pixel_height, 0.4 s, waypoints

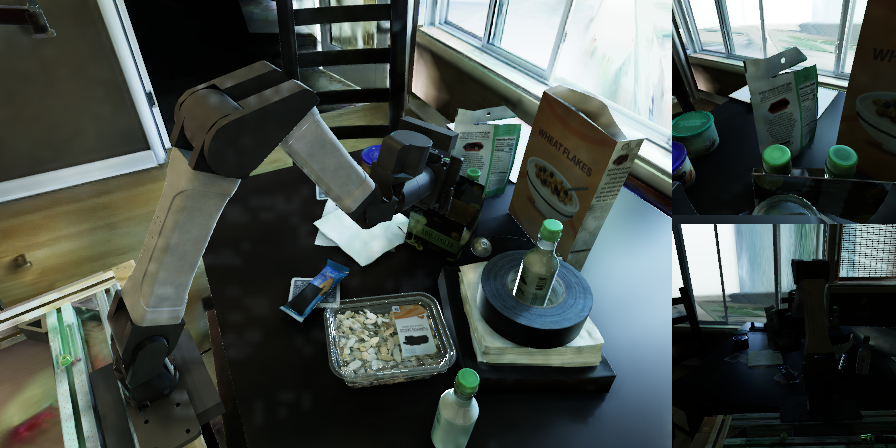R 175 503 667, 59 25 77, 79 2 -61, 50. Camera 634, -2 66 75, 100 2 0

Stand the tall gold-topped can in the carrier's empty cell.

R435191127498499501464
